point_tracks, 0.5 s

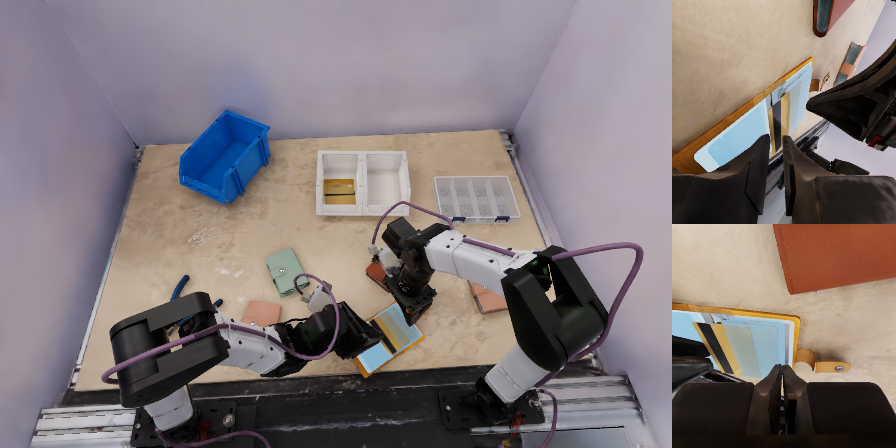R 164 210 859, -12 62 77, 83 -37 43, 0. L 84 244 838, 67 -5 75, 50 -72 -49, 13. Camera 864, -1 -54 -84
0: (425.4, 291.6, 0.766)
1: (405.9, 319.9, 0.855)
2: (412.6, 315.6, 0.863)
10: (338.2, 352.2, 0.749)
11: (378.7, 331.6, 0.830)
12: (370.6, 340.2, 0.846)

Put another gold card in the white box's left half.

0: (424.9, 293.0, 0.771)
1: (405.5, 320.7, 0.860)
2: (412.1, 316.5, 0.868)
10: (339.6, 351.9, 0.752)
11: (379.5, 331.4, 0.835)
12: (371.0, 340.3, 0.851)
